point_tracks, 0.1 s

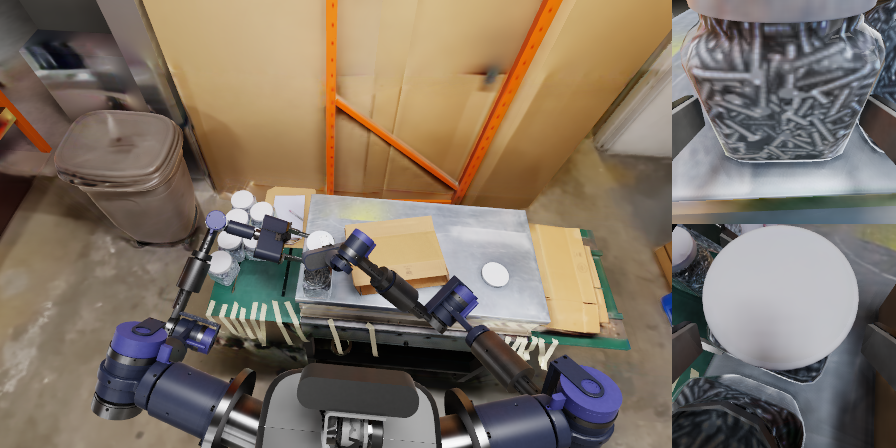R -42 85 1215, -18 -5 98, 96 -23 17, 90. L -103 85 1290, 93 28 24, -12 84 -53, 89. Camera 1360, 2 -53 -85
0: (329.3, 254.9, 1.097)
1: (306.9, 254.1, 1.206)
2: (339.4, 246.1, 1.224)
10: (272.8, 239.0, 1.261)
11: (303.7, 262.6, 1.261)
12: (308.8, 235.0, 1.319)

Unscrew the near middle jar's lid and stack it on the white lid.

0: (329.0, 254.4, 1.099)
1: (306.7, 253.8, 1.208)
2: (339.1, 245.8, 1.227)
10: (272.8, 239.0, 1.261)
11: (304.7, 257.2, 1.272)
12: (307.9, 240.1, 1.308)
